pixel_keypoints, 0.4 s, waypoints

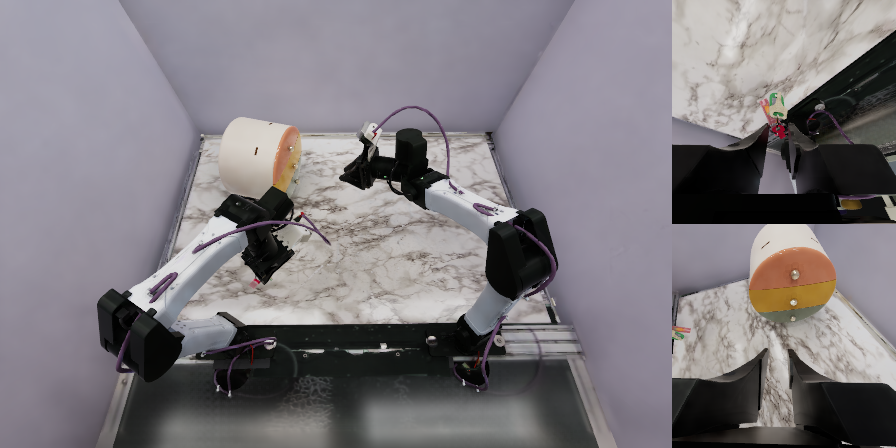R 26 -142 804, -91 -21 37, 38 -79 49, 29. L -182 122 743, 5 48 87, 69 62 -38, 30. Camera 852, 0 -49 -87

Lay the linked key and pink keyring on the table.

R525419536482406533494387532 L434533582446569573437557563
